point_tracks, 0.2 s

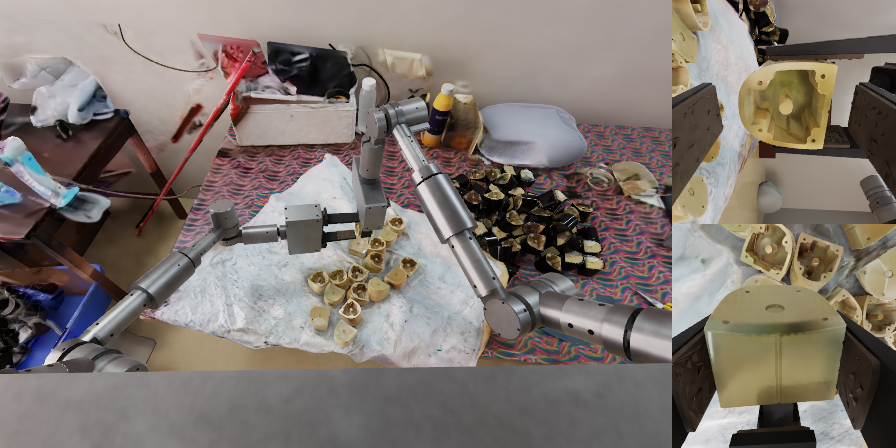R 69 2 793, 0 59 81, 14 80 -59, 46. L 39 6 794, 99 -8 14, 7 -58 -81, 64. Base. Camera 798, 0 -59 -81
0: (367.7, 192.1, 0.697)
1: (361.5, 214.3, 0.813)
2: (366.5, 235.6, 0.774)
10: (303.5, 230.6, 0.778)
11: (353.7, 216.3, 0.760)
12: (350.1, 235.7, 0.829)
base: (0.000, 0.000, 0.000)

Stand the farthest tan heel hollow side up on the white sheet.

0: (367.2, 191.8, 0.695)
1: (362.6, 221.0, 0.798)
2: (364.1, 227.9, 0.786)
10: (309.4, 230.8, 0.779)
11: (359.7, 216.9, 0.762)
12: (355.6, 235.9, 0.829)
